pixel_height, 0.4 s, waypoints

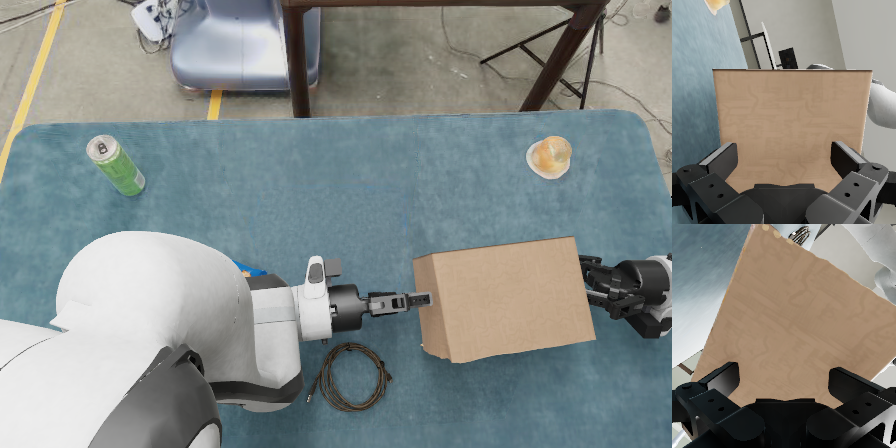R 374 730 219, -100 2 0, -1 -67 -74, 85. L 150 737 193, 99 1 13, 4 -97 -26, 85. Camera 864, 1 91 40, 100 -1 0

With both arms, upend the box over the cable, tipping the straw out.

R569294129528491499500 L434300129532506501499
